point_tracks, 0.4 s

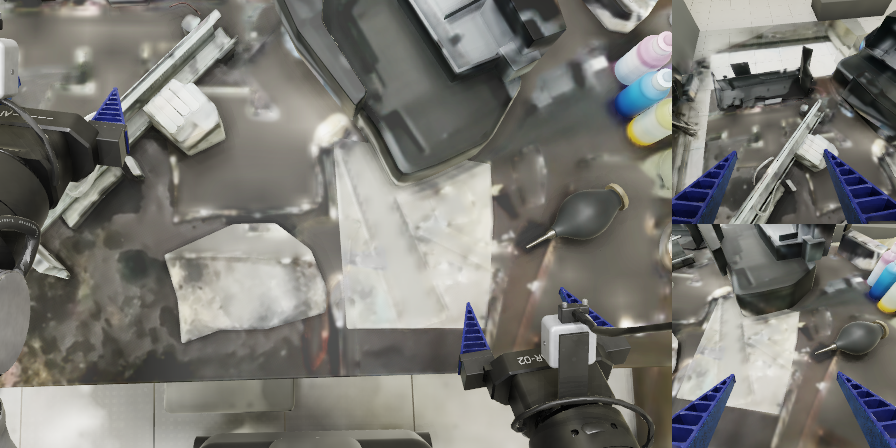R 198 86 744, -15 -69 71, 99 -15 6, 103. L -253 -125 636, 5 -68 73, 99 11 4, 90. Camera 851, 5 -15 -99
0: (559.7, 398.9, 0.659)
1: (462.3, 311.7, 0.740)
2: (572.2, 293.8, 0.748)
10: (12.7, 170.1, 0.549)
11: (123.2, 96.4, 0.638)
12: (3.9, 81.9, 0.634)

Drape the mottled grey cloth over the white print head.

10: (60.9, 210.0, 0.569)
11: (130.8, 159.9, 0.677)
12: (78.1, 157.7, 0.676)
